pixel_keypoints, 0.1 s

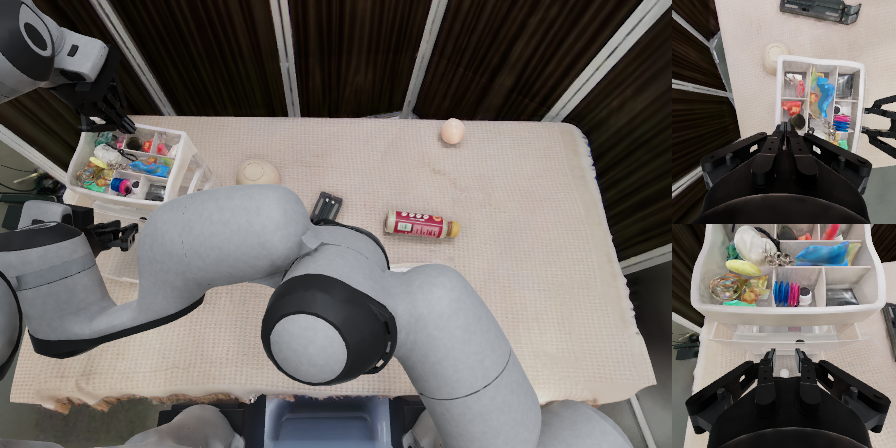R -440 9 743, 11 -25 96, 98 17 -7, 31. L -413 -193 708, 14 35 93, -17 93 -32, 1. Camera 843, 0 -37 -93

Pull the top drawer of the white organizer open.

R240531495275500495299506495 L253308543297376535300366532
